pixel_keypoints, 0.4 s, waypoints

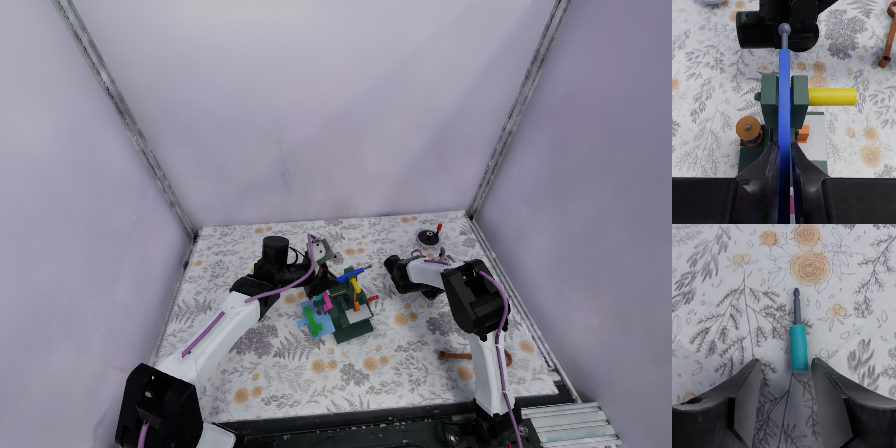R 350 201 982, 87 -2 49, 36 69 -63, 40. L -3 147 764, 89 -2 46, 35 66 -67, 8. Camera 879, -2 -70 -72

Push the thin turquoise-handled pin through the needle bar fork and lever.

R579600504601585500610602505 L455591500500588504498579496
